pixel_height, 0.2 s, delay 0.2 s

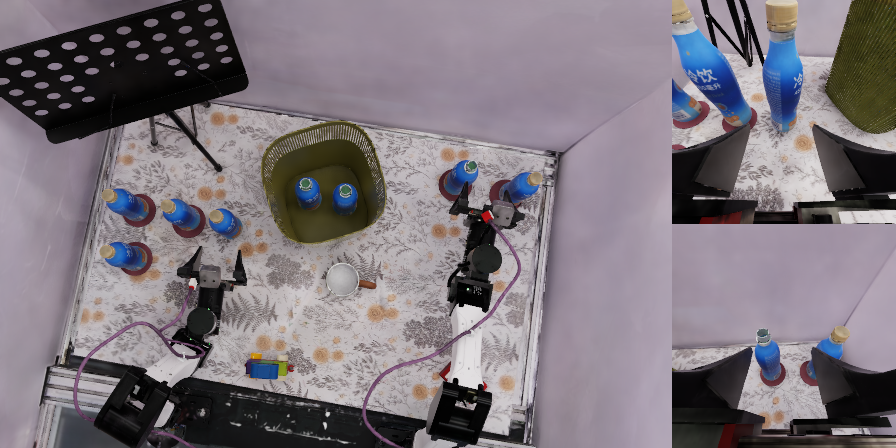R 330 1306 256, 22 4 97, 98 -1 -22, 86. L -277 1438 131, 8 10 99, 100 1 -8, 87. Camera 1547, 0 99 14, 100 0 0

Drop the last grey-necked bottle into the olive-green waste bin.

R469190216492494501501 L219253109500500500499
